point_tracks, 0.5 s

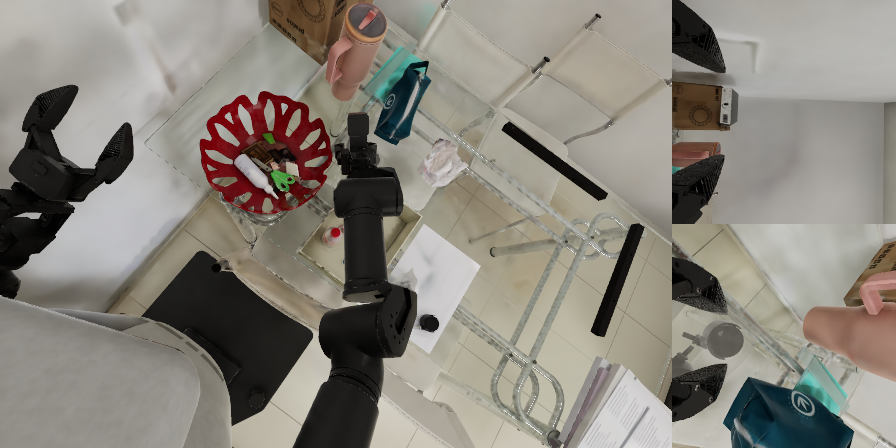R 54 -227 909, 1 -51 86, 100 -3 -3, 58. L -346 -185 473, 58 -81 -4, 81 58 0, 92. Camera 855, 17 -19 -97
0: (356.6, 158.9, 0.806)
1: (341.3, 145.6, 0.911)
2: (368.4, 144.5, 0.908)
10: (61.1, 166.6, 0.478)
11: (135.3, 122.5, 0.473)
12: (74.3, 79.1, 0.473)

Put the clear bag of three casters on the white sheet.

0: (356.7, 158.3, 0.804)
1: (348.3, 144.8, 0.908)
2: (361.5, 144.3, 0.907)
10: (61.0, 166.5, 0.478)
11: (135.3, 122.6, 0.473)
12: (74.4, 79.0, 0.473)
